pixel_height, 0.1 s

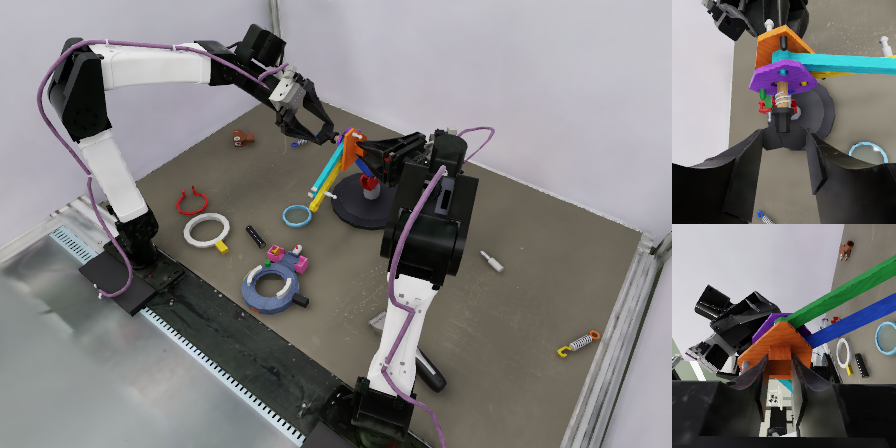R 56 548 720, -63 0 78, 1 100 0, 21. L -30 538 769, 84 42 -34, -52 50 -69, 43. Camera 776, 0 73 68, 100 1 0

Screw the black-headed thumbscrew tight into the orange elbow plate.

R367149229500500500479 L326131237500499500457
